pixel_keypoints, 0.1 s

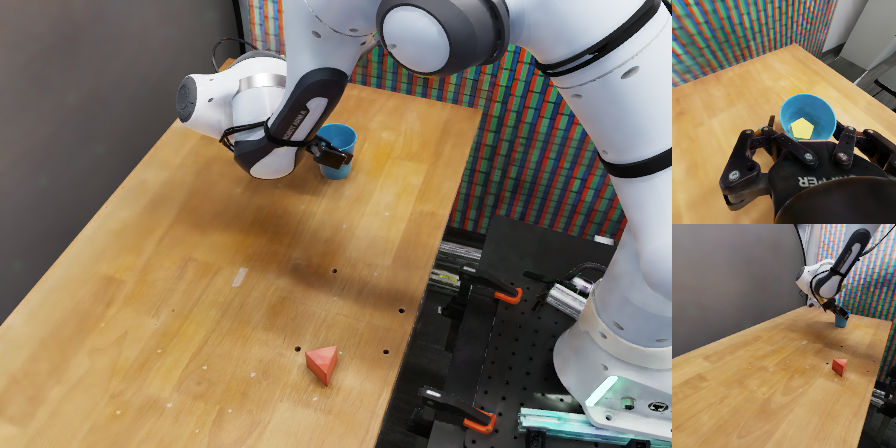R 1 -146 1183, 64 10 76, 57 60 -56, 84. Camera 822, 0 -68 -73

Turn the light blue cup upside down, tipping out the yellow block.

R456366501484362502517408499
